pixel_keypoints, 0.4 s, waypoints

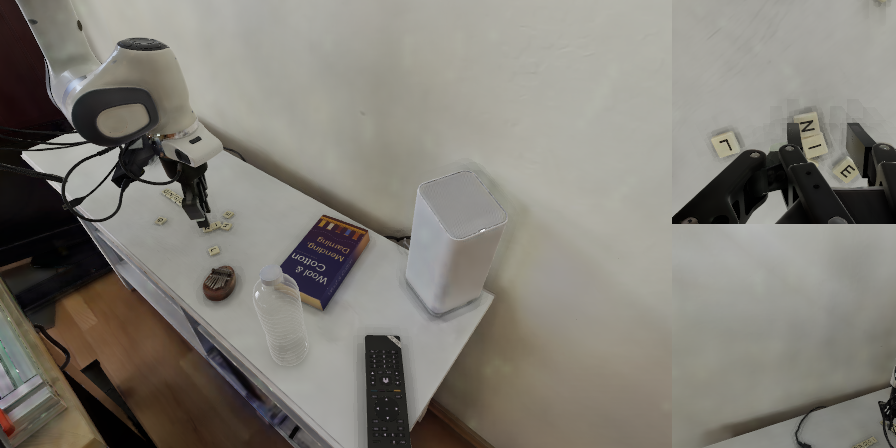R -278 -18 790, 2 72 69, -18 -68 71, 35. Camera 563, -3 -72 -70

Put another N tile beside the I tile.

R353429506371508509368488501
